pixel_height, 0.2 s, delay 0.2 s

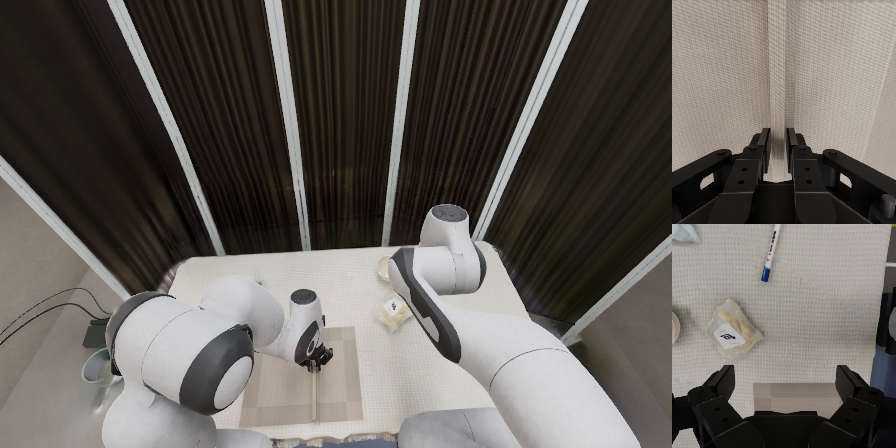R 211 767 454, 0 100 0, 4 0 -100, 85. L -107 1037 375, 1 98 -20, 100 0 5, 14. Camera 1086, -3 71 70, 100 4 0

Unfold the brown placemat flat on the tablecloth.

L314368049500500500486
